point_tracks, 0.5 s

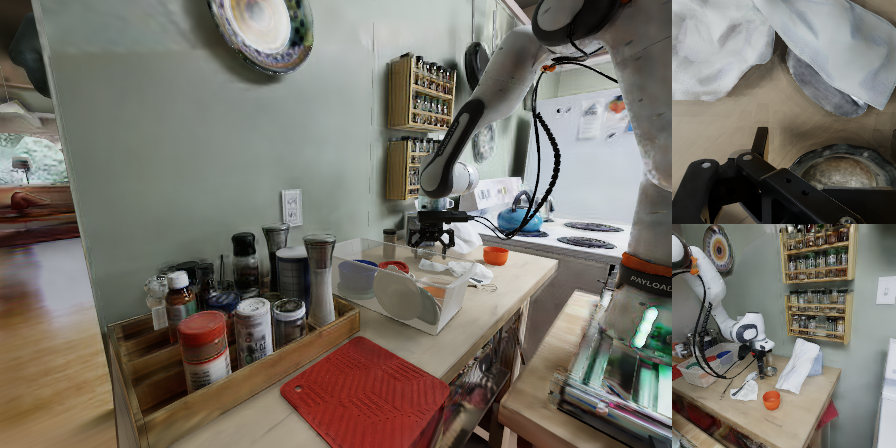R 318 119 917, 1 98 19, -99 -1 11, 88. Camera 326, -1 -98 -20
0: (431.4, 224.4, 0.894)
1: (445.9, 259.4, 0.911)
2: (413.2, 258.7, 0.923)

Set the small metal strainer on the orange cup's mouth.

0: (427.6, 225.8, 0.915)
1: (441.6, 260.0, 0.934)
2: (409.7, 259.1, 0.945)
